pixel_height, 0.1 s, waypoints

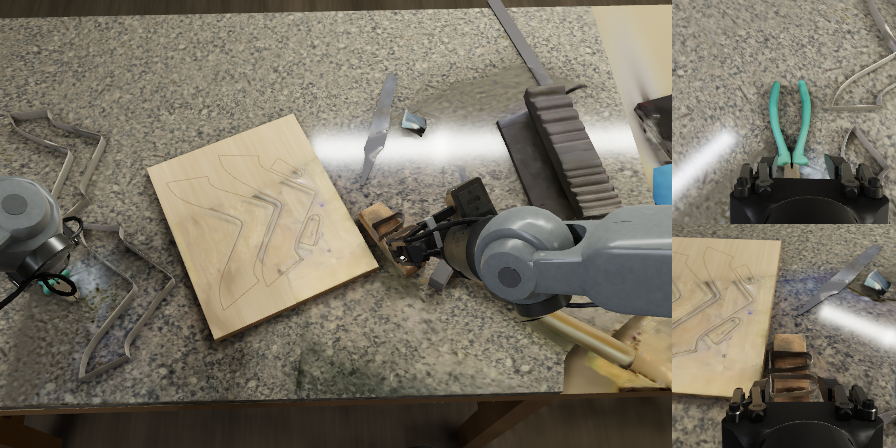R 103 793 407, -30 82 49, 85 0 52, 56. L -416 794 360, -34 90 27, 63 0 78, 55. Camera 856, 0 88 47, 100 0 0

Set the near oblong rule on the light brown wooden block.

R405237054500500499513 L043269043500495499503
